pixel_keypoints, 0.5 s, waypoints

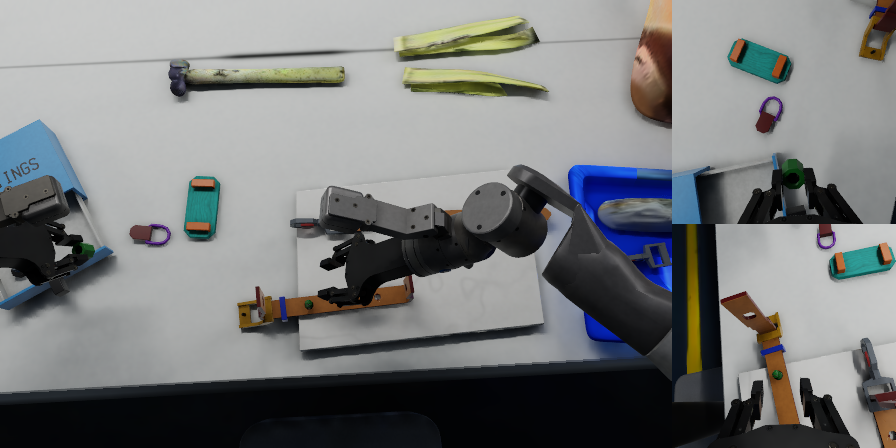R -10 72 747, -72 29 63, 7 -88 48, 35. L -341 34 749, 45 8 89, 39 88 -28, 20. Camera 850, 0 -28 -96

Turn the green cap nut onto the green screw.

R633510467532560403536521427 L232558453342552407337516399
